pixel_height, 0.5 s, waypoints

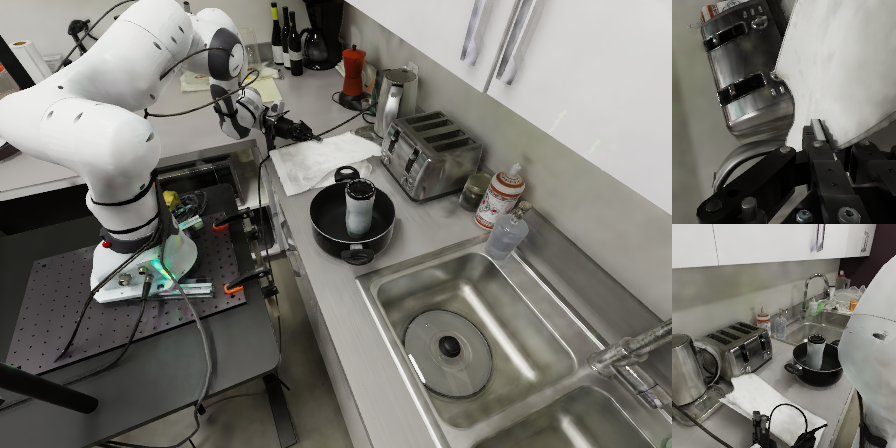R -62 653 988, 93 21 -31, -12 95 30, 12. Camera 733, 0 75 66, 100 0 0

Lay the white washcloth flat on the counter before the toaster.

R318147054495503506488
